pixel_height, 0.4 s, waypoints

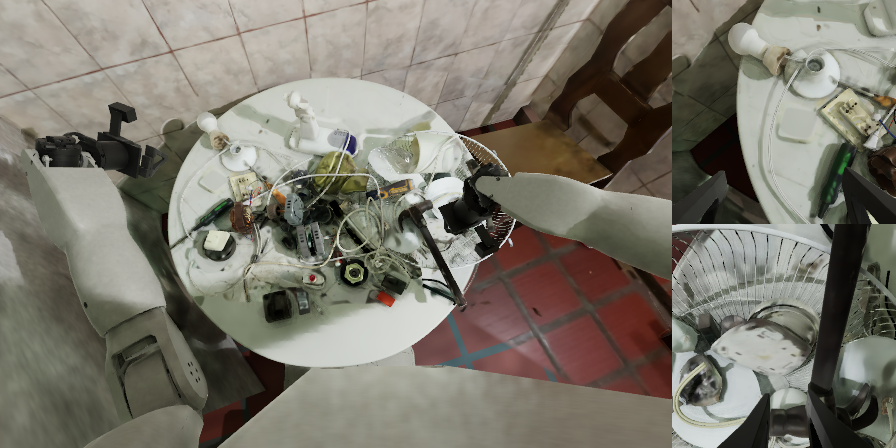R 287 765 282, -3 100 -2, -92 -3 -38, 22. L -430 666 426, 24 79 56, 92 0 -39, 72. Base. Head 0 69. Camera 914, 0 94 35, 100 0 0

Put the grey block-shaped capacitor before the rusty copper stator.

R477226105500500500502 L150153248499499500501 B500500499
